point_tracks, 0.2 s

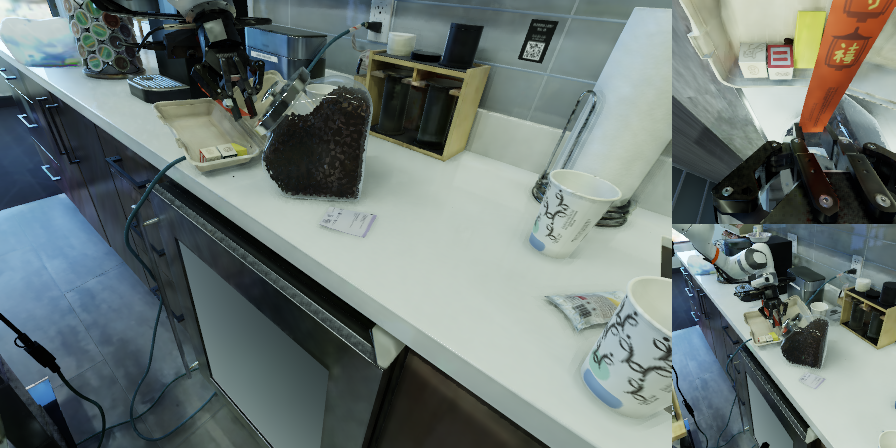R -171 -208 609, 30 95 14, 77 -32 55, 27. Camera 303, 8 -82 -57
0: (222.1, 46.5, 0.593)
1: (232.3, 114.0, 0.596)
2: (255.6, 110.7, 0.622)

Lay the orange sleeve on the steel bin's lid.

0: (217.9, 1.9, 0.582)
1: (237.0, 70.2, 0.591)
2: (255.2, 66.9, 0.610)
